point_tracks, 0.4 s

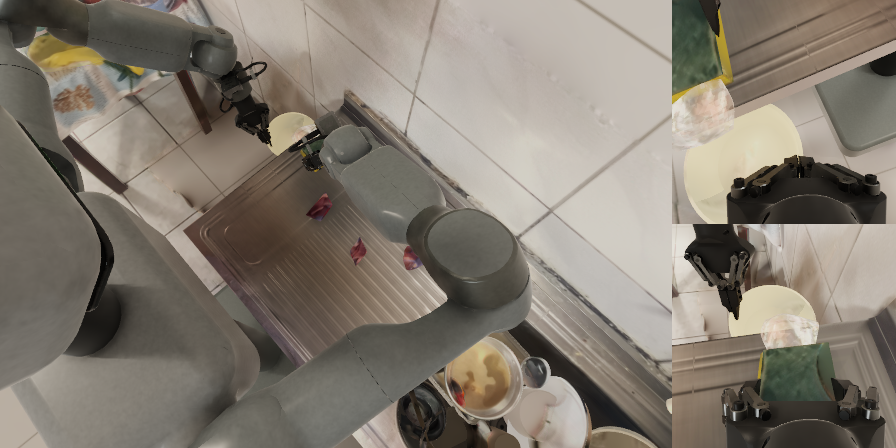R -33 -177 1031, -20 -17 97, 84 -53 8, 77. L -177 -212 1123, 33 57 75, -89 44 5, 4. Camera 949, 0 -32 -95
0: (331.8, 152.2, 0.915)
1: (305.7, 162.3, 1.027)
2: (339.1, 142.1, 1.035)
10: (248.5, 110.0, 1.033)
11: (266.2, 146.8, 1.123)
12: (274.1, 142.8, 1.122)

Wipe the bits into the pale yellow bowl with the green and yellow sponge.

0: (325.6, 146.8, 0.921)
1: (303.2, 155.7, 1.033)
2: (330.6, 139.2, 1.040)
10: (248.6, 110.1, 1.033)
11: (266.9, 146.5, 1.123)
12: (273.5, 143.2, 1.122)
